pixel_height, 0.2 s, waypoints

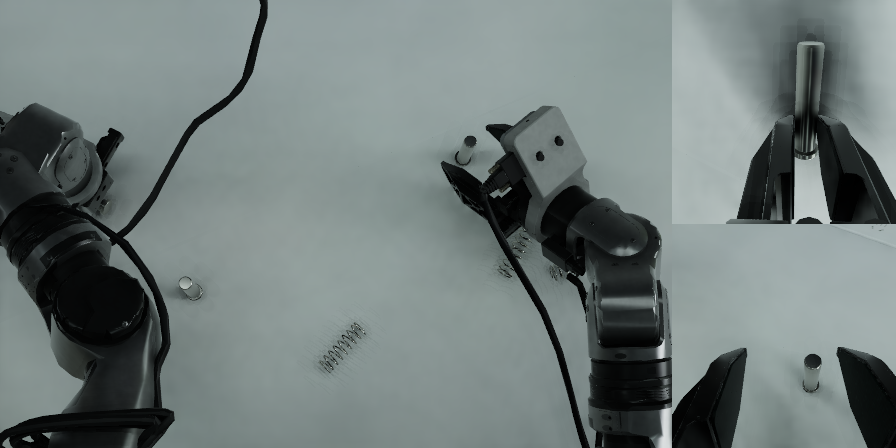R 120 880 245, -61 49 63, 76 13 64, 51. L -229 956 221, 0 100 0, 46 0 89, 12. Camera 969, 0 98 20, 100 0 0

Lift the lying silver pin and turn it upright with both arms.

R441141104495495514496 L091198012500500500488
